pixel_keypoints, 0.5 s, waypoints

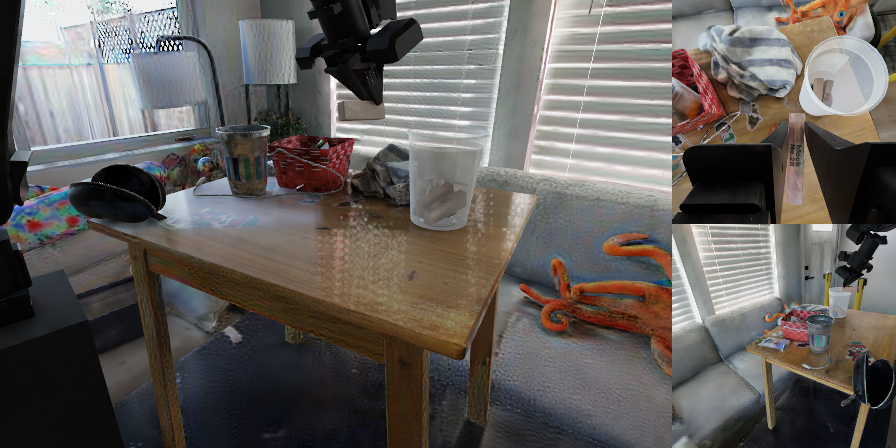R 49 -180 564, 39 71 59, 66 23 -71, 12. Camera 229, -1 -93 -37

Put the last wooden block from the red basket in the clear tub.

R511175470544309453552311462
